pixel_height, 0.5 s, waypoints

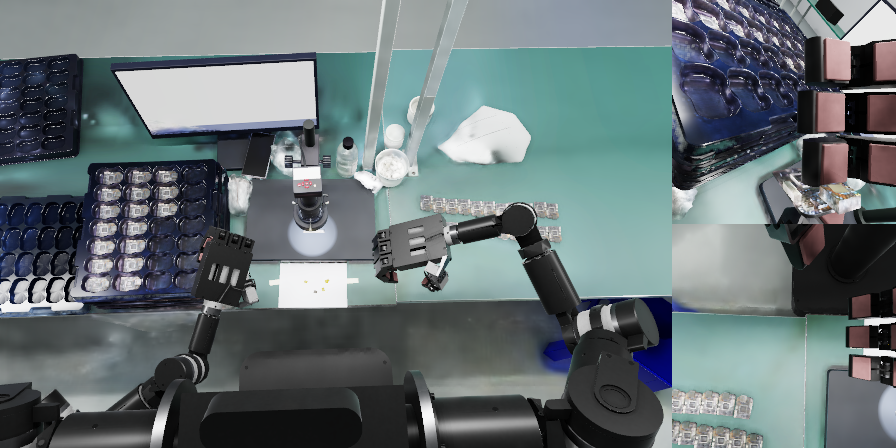R 216 1233 309, -27 54 -80, -47 65 60, 74, tips -31 89 163, -12 167 191, -17 191 168, -15 210 139. L -256 1241 371, 60 63 49, 48 21 -85, 0, tips -14 -101 156, -22 -89 112, -29 -107 88, -28 -126 64. Camera 1466, 1 94 34, 100 -1 0

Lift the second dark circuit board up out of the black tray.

R415277233500500500500t500500500i501500500m500500500r500500500 L237255224502505503500t499500500i500500500m500500500r501500500
